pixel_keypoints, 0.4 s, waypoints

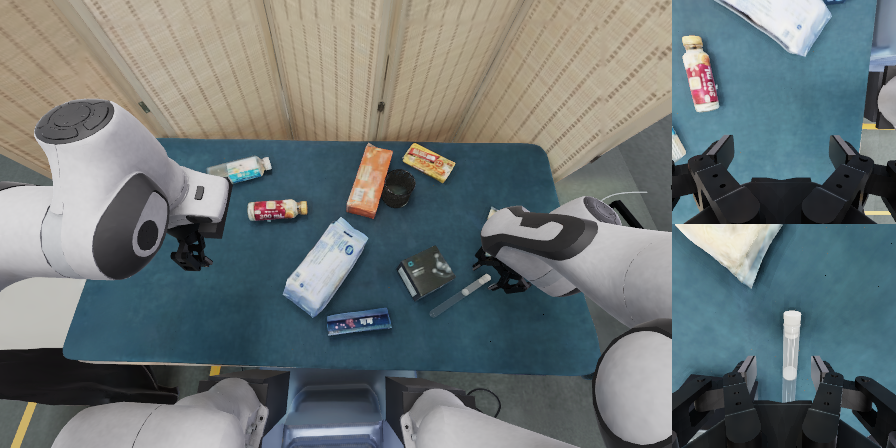R 387 134 802, -18 47 86, 54 78 -32, 50. L -239 29 595, 3 39 92, -5 92 -39, 85. Camera 865, -2 -39 -92

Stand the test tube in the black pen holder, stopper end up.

R681553491642565491658595492
